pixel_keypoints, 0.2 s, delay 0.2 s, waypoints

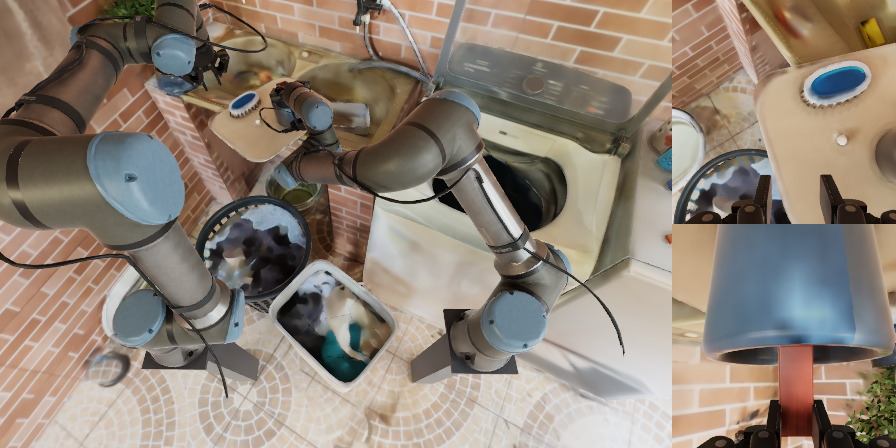R -173 -447 1130, -42 -52 74, -89 40 -23, 22. L -346 -391 967, -8 22 97, 87 -46 18, 36. Camera 1699, -2 -49 -87

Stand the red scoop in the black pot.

R460320527451305523445308528 L363246501385286500369296502
